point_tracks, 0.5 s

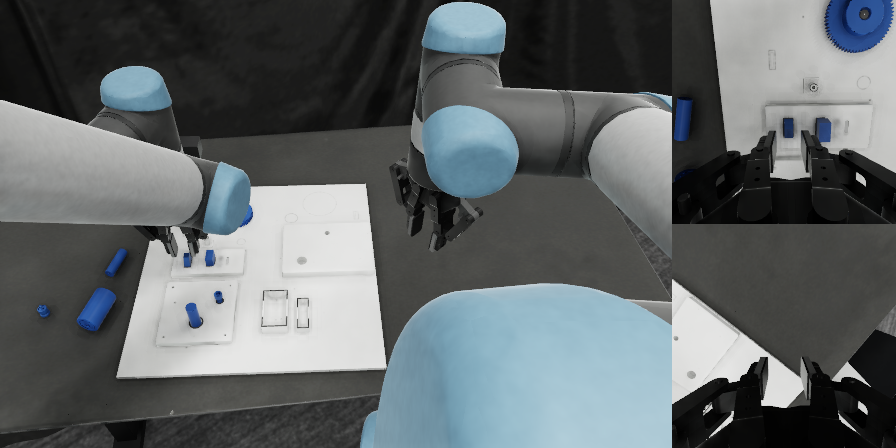R 121 9 738, -1 68 74, 67 55 -50, 30. L -244 34 873, 0 68 73, 100 -3 3, 23. Camera 726, 0 -68 -74
0: (439.5, 163.2, 0.649)
1: (412.6, 220.8, 0.750)
2: (440.8, 241.6, 0.725)
10: (165.5, 190.3, 0.786)
11: (196.2, 244.9, 0.874)
12: (168.6, 245.7, 0.873)

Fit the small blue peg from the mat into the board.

0: (439.5, 163.2, 0.649)
1: (412.5, 220.7, 0.750)
2: (440.8, 241.6, 0.725)
10: (160.2, 189.1, 0.783)
11: (191.8, 243.7, 0.872)
12: (164.1, 244.5, 0.871)
